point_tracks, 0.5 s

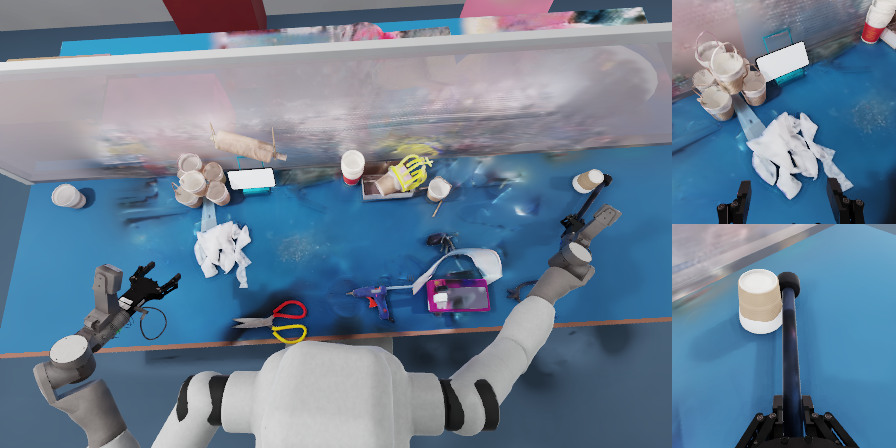R 792 -15 1114, 57 -46 69, 75 63 -20, 17. L -444 124 875, 32 -54 78, 92 37 -12, 70. Camera 1119, -2 -28 -96
0: (574.6, 237.1, 1.032)
1: (572.6, 215.8, 1.118)
2: (582.8, 222.9, 1.110)
10: (126.3, 306.1, 0.782)
11: (178.8, 279.0, 0.870)
12: (148.7, 265.5, 0.881)

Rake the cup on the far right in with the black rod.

0: (569.8, 243.0, 1.029)
1: (566.4, 221.1, 1.116)
2: (572.2, 224.2, 1.113)
